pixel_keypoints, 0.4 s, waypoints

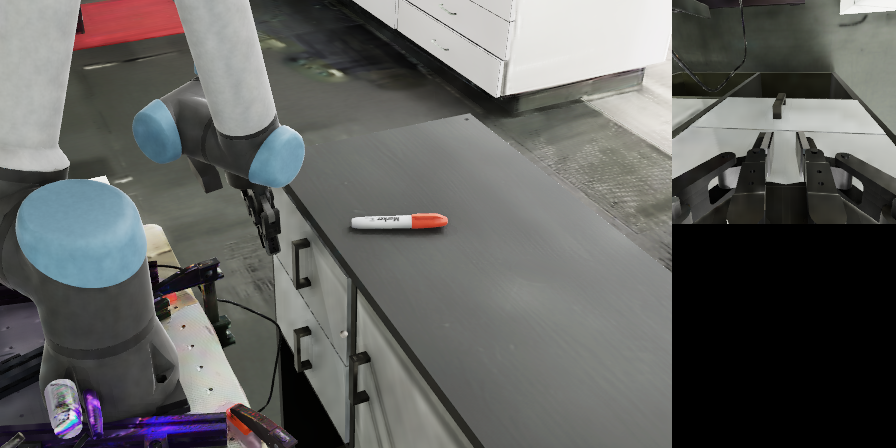R -103 23 1278, 18 84 51, -37 -42 83, 20. Camera 1023, 0 -83 -56

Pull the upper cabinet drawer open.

R429396455450515458436483471
